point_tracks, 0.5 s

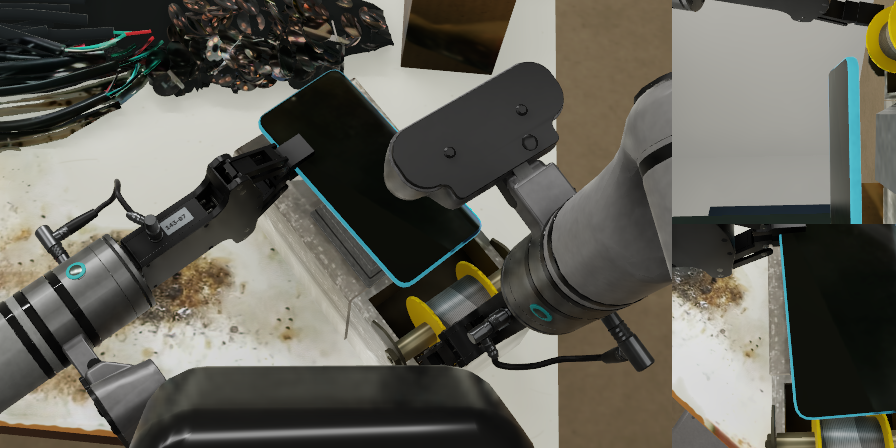R 98 71 669, -14 28 95, 82 -51 27, 64. L -29 -46 686, 78 -56 29, -4 41 91, 7. Camera 768, 4 -42 -91
0: (540.7, 290.4, 0.555)
1: (431.5, 363.2, 0.657)
2: (528.4, 296.1, 0.680)
10: (150.0, 255.9, 0.651)
11: (294.1, 166.6, 0.698)
12: (294.1, 147.9, 0.673)

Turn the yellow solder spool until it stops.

0: (540.7, 290.5, 0.555)
1: (431.5, 363.4, 0.657)
2: (528.4, 296.3, 0.680)
10: (56.1, 274.9, 0.635)
11: (209.9, 180.4, 0.679)
12: (207.7, 166.8, 0.661)
